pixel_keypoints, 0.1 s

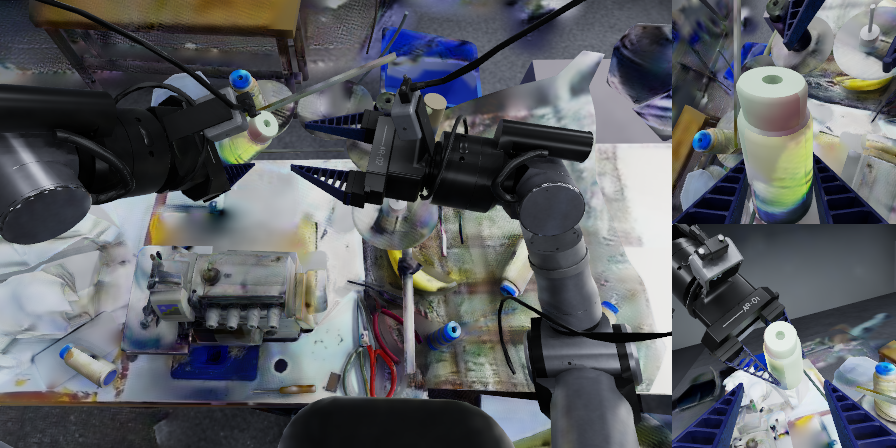R -38 -99 549, -98 -21 5, 21 -83 51, 70. L -125 -102 590, 52 -20 83, 35 94 0, 49. Camera 938, -4 -36 -93

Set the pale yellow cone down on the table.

R554407504452417506469342502 L332394500411400499403372500
